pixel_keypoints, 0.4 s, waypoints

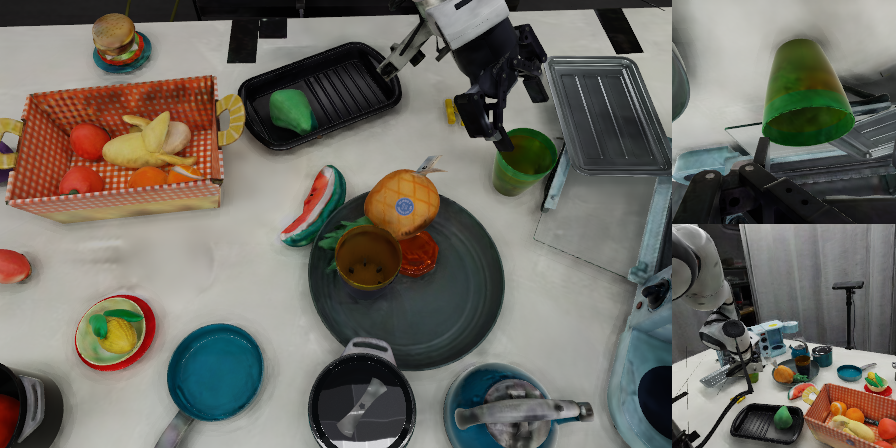R 246 -128 630, 57 65 50, 60 -75 29, 88. Camera 617, -1 -45 -89

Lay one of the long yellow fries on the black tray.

R664193486645354530702288511
